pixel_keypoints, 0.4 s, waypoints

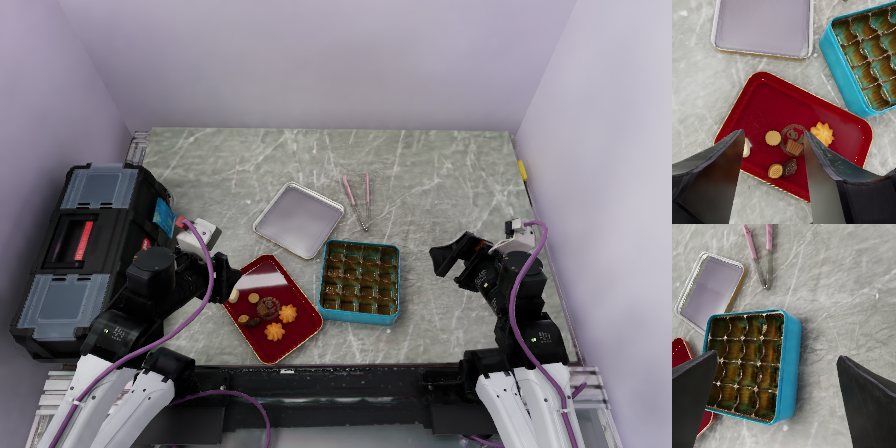R 236 65 863, -21 -57 79, 86 28 43, 89. L -213 86 837, 45 -42 79, 88 33 -33, 47. Camera 979, 3 -52 -86

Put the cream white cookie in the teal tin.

R652608502610530507649558500 L353604575401596590385561573
